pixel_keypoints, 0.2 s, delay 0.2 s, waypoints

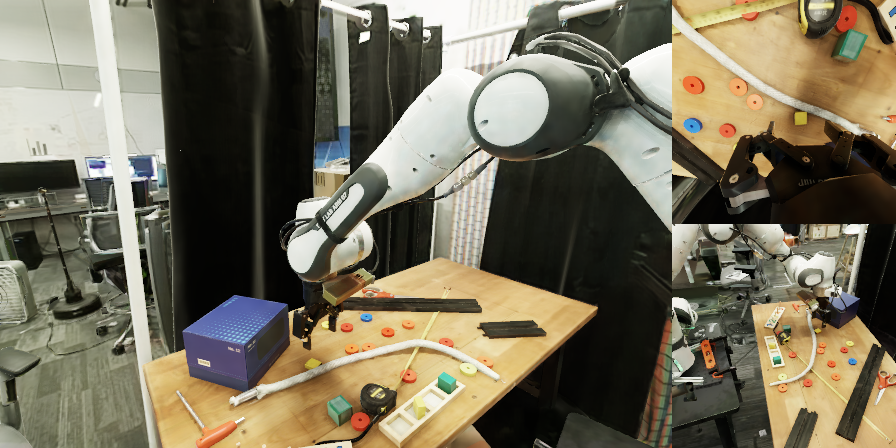R -36 279 798, 3 97 25, -63 22 -75, 83. Camera 541, -3 -97 -25

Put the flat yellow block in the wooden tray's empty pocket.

R476615508486673488470691528
